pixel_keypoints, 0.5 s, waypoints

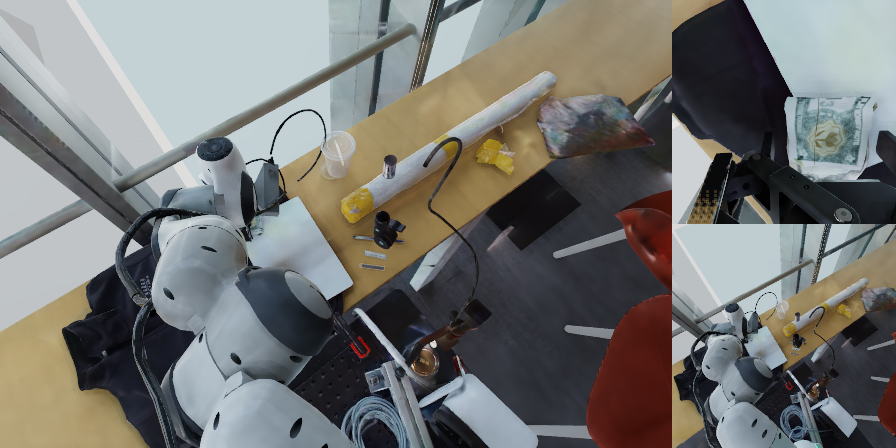R -236 -2 1036, 0 42 91, 8 91 -42, 88. Camera 967, 0 -42 -91

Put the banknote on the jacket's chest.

R404480488415486488415536490
